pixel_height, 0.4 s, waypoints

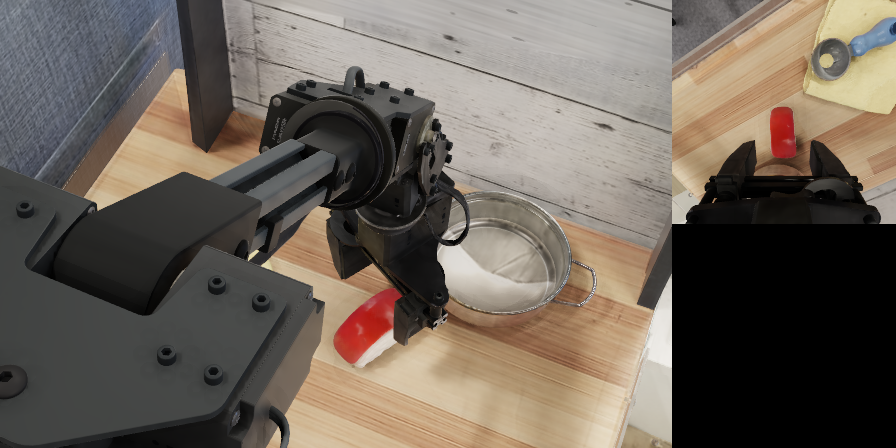R 28 542 329, 0 100 1, -59 0 81, 52. Camera 601, 0 82 57, 100 0 0

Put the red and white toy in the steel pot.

R379320020499497500501
